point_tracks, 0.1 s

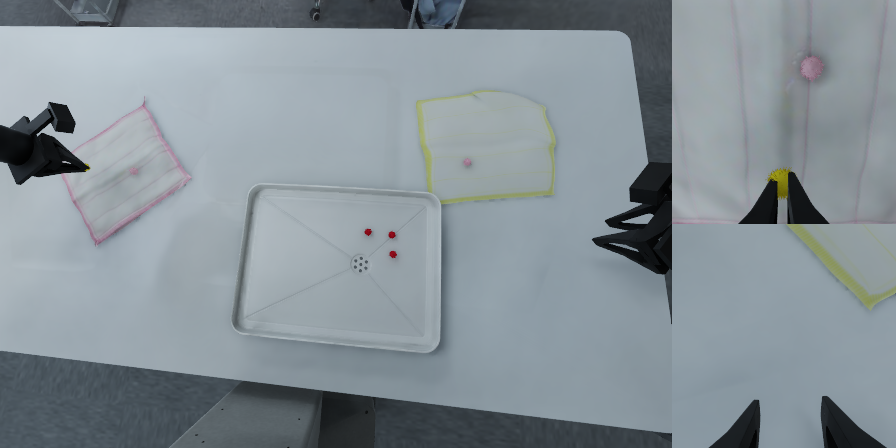R 413 13 400, -16 -1 99, 68 -73 10, 34. L -517 -115 535, 17 12 98, 56 80 -20, 5. Camera 541, -7 -19 -98
0: (743.6, 237.4, 0.281)
1: (599.9, 246.1, 0.397)
2: (620.2, 219.9, 0.402)
10: (-5.5, 141.8, 0.418)
11: (82.0, 171.7, 0.532)
12: (77.3, 162.1, 0.537)

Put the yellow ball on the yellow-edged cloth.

0: (743.4, 237.7, 0.281)
1: (599.7, 246.3, 0.397)
2: (620.1, 219.9, 0.403)
10: (15.6, 138.7, 0.412)
11: (100.1, 167.5, 0.528)
12: (96.3, 159.9, 0.531)
